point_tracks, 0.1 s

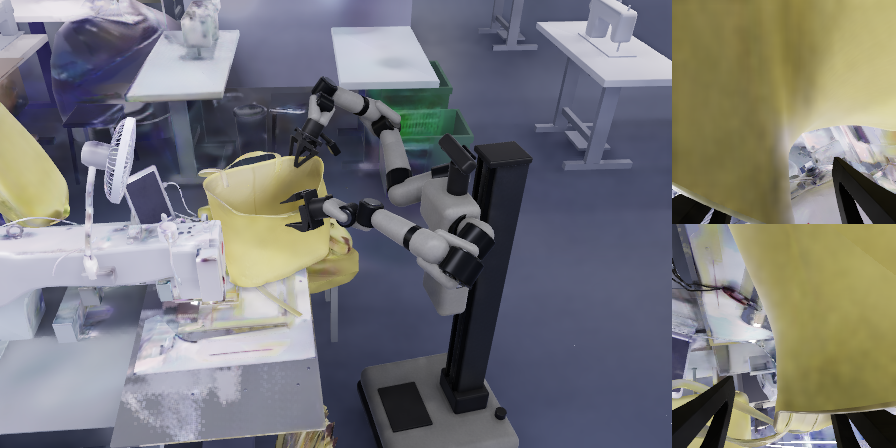R -123 -188 1766, -49 86 15, 33 34 -88, 59. L -135 -29 1622, -86 12 49, 22 97 14, 59. Base. Camera 1517, 0 -83 -56
0: (314.4, 125.7, 1.748)
1: (291.3, 157.9, 1.801)
2: (298.3, 164.5, 1.731)
10: (324.3, 207.6, 1.564)
11: (290.2, 227.3, 1.628)
12: (283.7, 199.4, 1.617)
base: (0.000, 0.000, 0.000)

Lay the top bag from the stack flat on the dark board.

0: (318.9, 117.9, 1.744)
1: (295.3, 150.2, 1.797)
2: (302.7, 156.7, 1.726)
10: (333.2, 206.4, 1.551)
11: (298.2, 226.3, 1.614)
12: (291.8, 197.8, 1.603)
